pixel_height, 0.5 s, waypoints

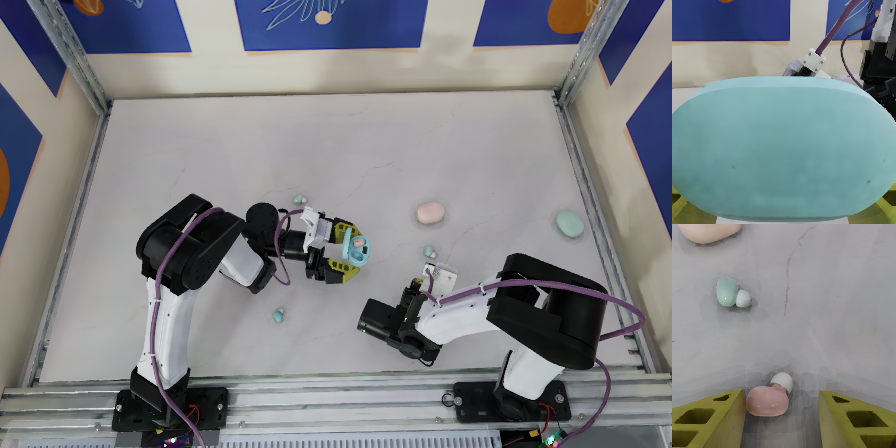R 185 942 399, 36 55 76, 91 -3 -41, 37. L 27 851 432, 99 0 -17, -17 -2 -99, 58. Camera 959, -1 86 51, 100 2 0

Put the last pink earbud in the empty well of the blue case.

R432288014500498502501 L357255107500500500489
